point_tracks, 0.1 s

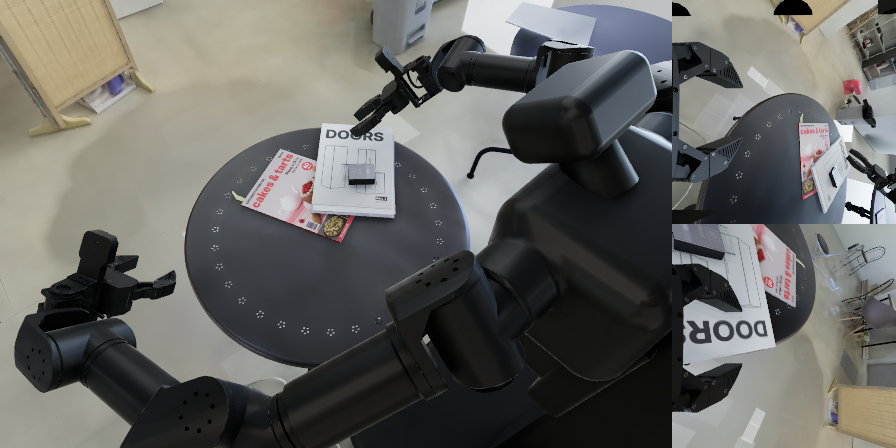R 52 -277 1349, -72 42 55, 16 -67 73, 80. L -366 91 962, 16 -16 97, 93 36 -9, 76. Camera 981, 0 -57 -82
0: (387.9, 101.7, 1.283)
1: (352.2, 135.2, 1.313)
2: (357.0, 116.7, 1.385)
10: (117.6, 286.5, 0.846)
11: (175.3, 278.1, 0.958)
12: (132.5, 260.3, 0.967)

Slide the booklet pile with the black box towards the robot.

0: (387.1, 101.9, 1.287)
1: (351.2, 135.0, 1.316)
2: (355.7, 116.7, 1.388)
10: (117.6, 286.7, 0.846)
11: (175.1, 278.2, 0.958)
12: (132.7, 260.6, 0.967)
